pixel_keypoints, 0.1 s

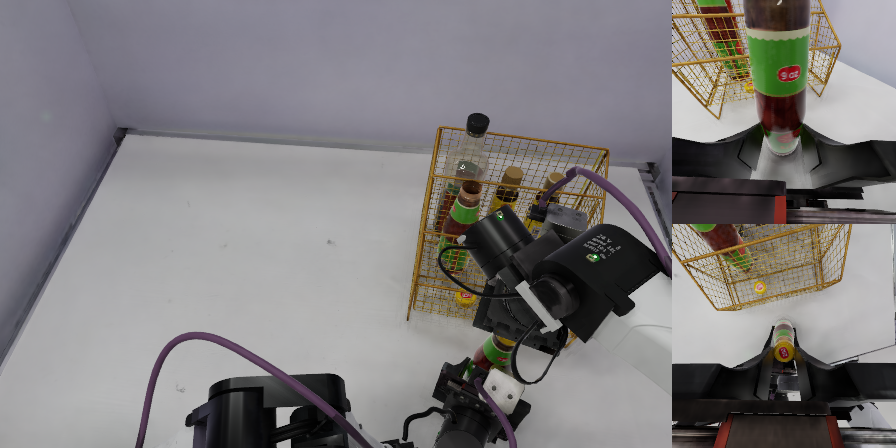R 218 125 652, 24 14 96, 91 30 -27, 33. L 218 217 764, 49 -67 56, 87 38 -31, 54. Camera 777, 0 -64 -77

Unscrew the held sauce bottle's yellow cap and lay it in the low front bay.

R698663494666648491683651508 L618835501659732511637716494
